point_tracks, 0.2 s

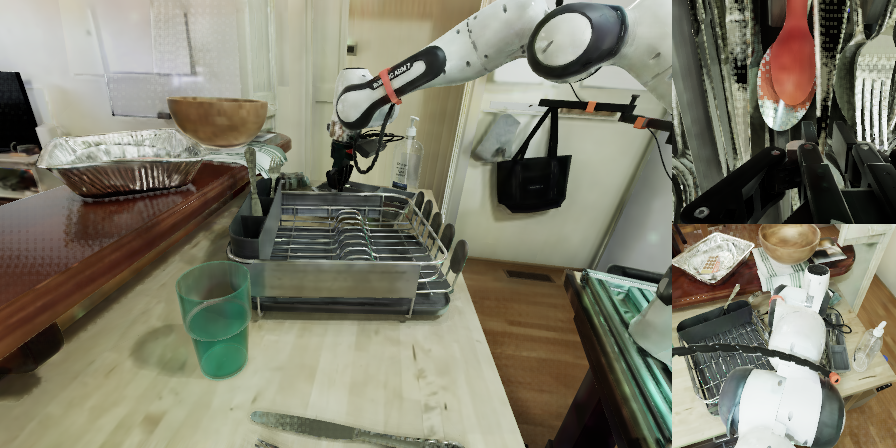R 4 -87 976, -12 89 45, -46 35 -82, 16. Camera 374, 4 -91 -42
0: (342.4, 155.9, 0.923)
1: (340.2, 193.4, 0.991)
2: (334.7, 196.6, 0.962)

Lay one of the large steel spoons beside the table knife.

0: (342.4, 156.0, 0.923)
1: (340.1, 193.4, 0.991)
2: (334.7, 196.7, 0.962)
